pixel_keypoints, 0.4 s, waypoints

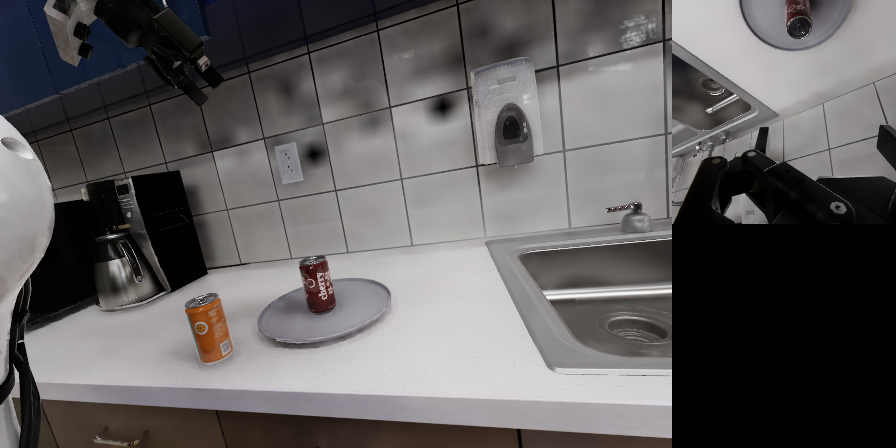R -196 -204 518, 63 63 45, -57 -1 82, 87. Camera 275, -19 -97 -17

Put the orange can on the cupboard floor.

R275392514348469486348468510
